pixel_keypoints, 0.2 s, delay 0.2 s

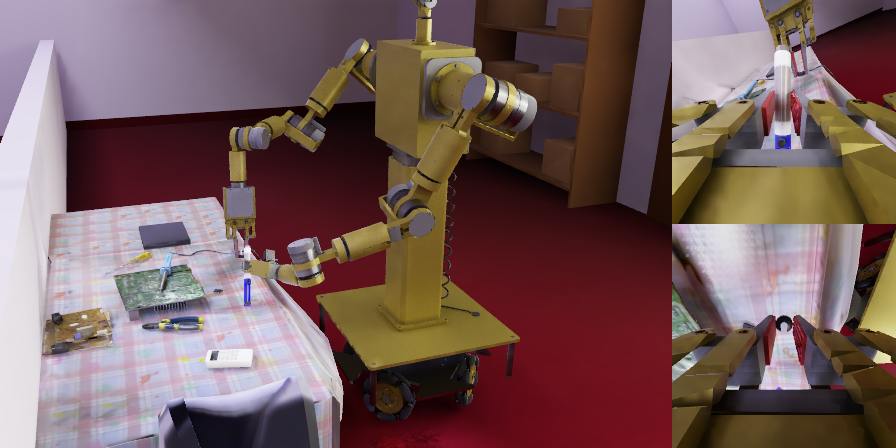R -289 86 2119, 1 98 18, 97 -6 25, 19. L -242 118 1952, -53 -4 85, 83 19 53, 18. Base. Camera 907, 0 -94 -34

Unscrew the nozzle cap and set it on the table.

R404491504403548511409546508 L433569500417563497411562502 B500500500
